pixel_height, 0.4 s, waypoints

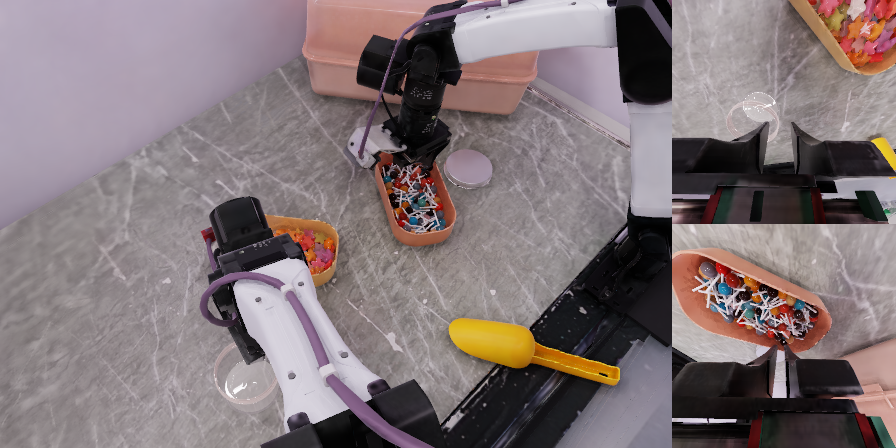R 145 678 613, -5 100 -5, -58 1 81, 14. L -83 670 287, -16 95 27, 85 -1 53, 37. Camera 742, 0 81 58, 100 0 0

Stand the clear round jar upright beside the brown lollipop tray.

R420163056501499500499 L272349062498500500463
